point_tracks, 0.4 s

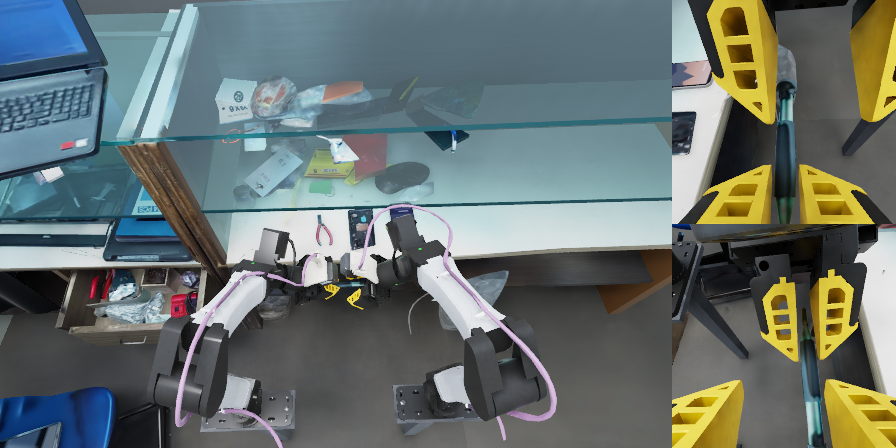R 36 145 895, -75 37 55, -1 -84 55, 48. L -4 142 925, 86 20 47, 5 88 -46, 13. Camera 956, -3 -54 -84
0: (395.6, 271.7, 0.830)
1: (352.3, 301.5, 0.877)
2: (351.4, 274.0, 0.914)
10: (287.4, 277.5, 0.869)
11: (334.5, 290.9, 0.918)
12: (333.8, 277.7, 0.933)

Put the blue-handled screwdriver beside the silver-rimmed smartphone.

0: (396.8, 268.0, 0.832)
1: (353.0, 298.4, 0.876)
2: (351.2, 271.0, 0.913)
10: (285.1, 282.7, 0.873)
11: (332.6, 297.1, 0.915)
12: (332.3, 286.7, 0.930)
